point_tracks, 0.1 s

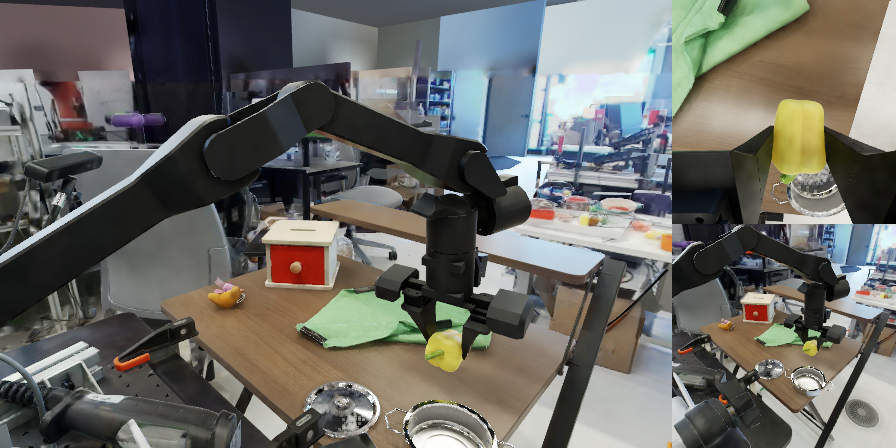R 147 159 517, 8 93 35, 80 15 -58, 36. Camera 368, 0 -96 -28
0: (449.6, 263.0, 0.475)
1: (427.2, 337.8, 0.534)
2: (468.4, 351.8, 0.501)

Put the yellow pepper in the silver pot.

0: (450.0, 263.4, 0.473)
1: (431.3, 339.4, 0.529)
2: (465.1, 350.9, 0.503)
